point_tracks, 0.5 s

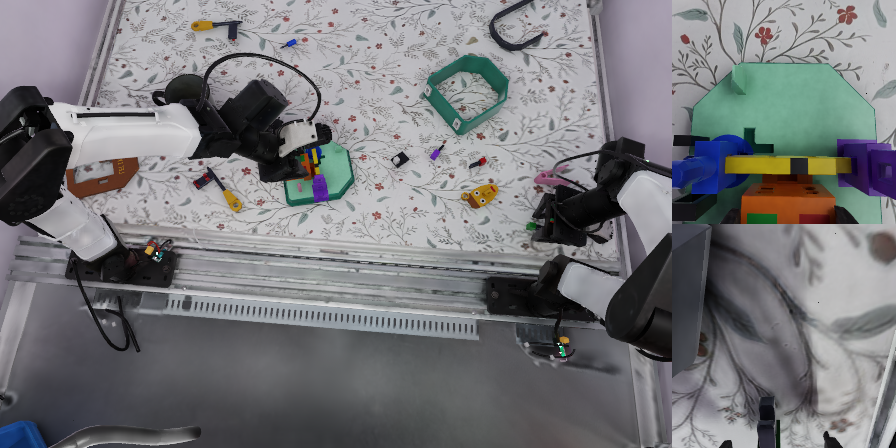R 395 6 869, -25 26 93, -21 93 -31, 43. L -70 -119 870, 56 15 82, 18 94 -30, 44. Camera 854, 1 -31 -95
0: (585.9, 209.4, 0.757)
1: (539.6, 212.4, 0.879)
2: (537.3, 242.4, 0.860)
10: (257.2, 144.7, 0.772)
11: (302.8, 177.9, 0.861)
12: (297.6, 148.7, 0.880)

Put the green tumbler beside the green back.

0: (585.0, 207.4, 0.760)
1: (538.6, 209.6, 0.882)
2: (535.9, 240.1, 0.862)
10: (260.4, 142.9, 0.771)
11: (305.7, 172.6, 0.861)
12: (301.8, 150.7, 0.876)
